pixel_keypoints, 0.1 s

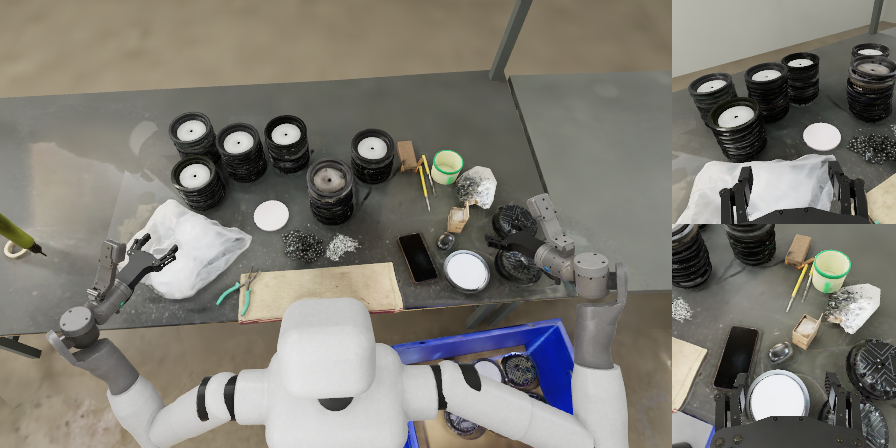R 415 20 1037, -33 -33 89, 90 -38 20, 72. L -435 48 1026, 36 -66 66, 93 34 -16, 72. Camera 1202, -2 -49 -87

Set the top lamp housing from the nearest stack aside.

hold
